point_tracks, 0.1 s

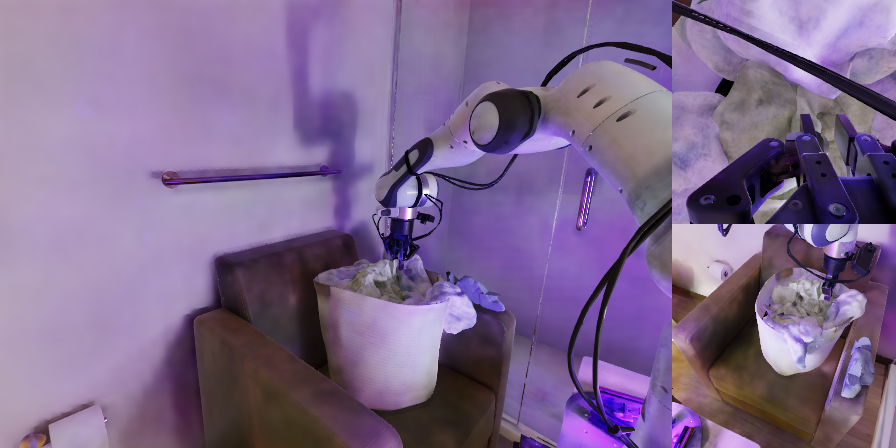R 208 137 1094, -3 96 29, 69 23 -69, 22. Camera 439, 1 -97 -23
0: (401.3, 230.9, 1.059)
1: (393.0, 263.1, 1.108)
2: (403.3, 267.0, 1.079)

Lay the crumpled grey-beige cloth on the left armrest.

0: (401.0, 231.5, 1.062)
1: (391.9, 263.4, 1.110)
2: (402.1, 267.6, 1.081)
